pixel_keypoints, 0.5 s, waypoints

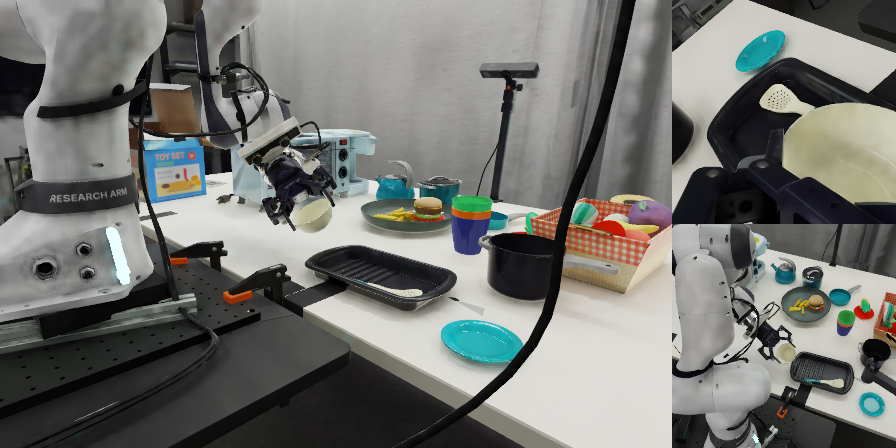R -43 -16 773, 42 58 -70, -84 53 -7, 82. Camera 296, 0 -96 -28

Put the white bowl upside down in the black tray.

R464425484491458461471495496
